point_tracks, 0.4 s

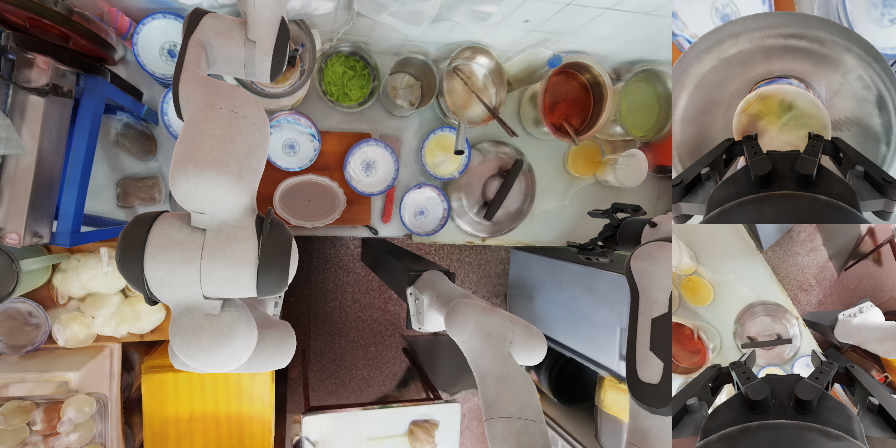R 596 14 716, -14 -9 99, -59 81 -1, 85. L -169 -439 788, -14 -13 98, -95 -27 -17, 63. Camera 969, 14 9 -99
0: (638.5, 235.8, 0.597)
1: (593.8, 212.1, 0.716)
2: (568.9, 247.1, 0.715)
10: (268.8, 37.9, 0.670)
11: (257.3, 53.9, 0.781)
12: (287.8, 65.4, 0.795)

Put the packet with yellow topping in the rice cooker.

0: (638.5, 235.8, 0.597)
1: (593.8, 212.2, 0.716)
2: (569.0, 247.2, 0.715)
10: (268.1, 37.3, 0.663)
11: (252.5, 52.2, 0.772)
12: (291.4, 66.7, 0.790)
